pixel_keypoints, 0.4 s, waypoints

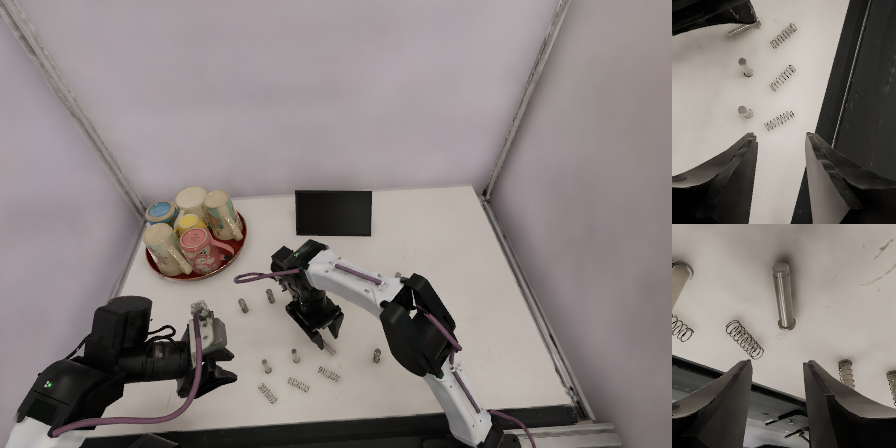R -24 263 823, 3 72 69, 77 -46 45, 39. L -189 253 633, 81 15 57, 32 70 -64, 36. Camera 859, -3 -66 -75

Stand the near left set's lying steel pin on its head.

R484632516482681522497658518 L323719503398735501393687506
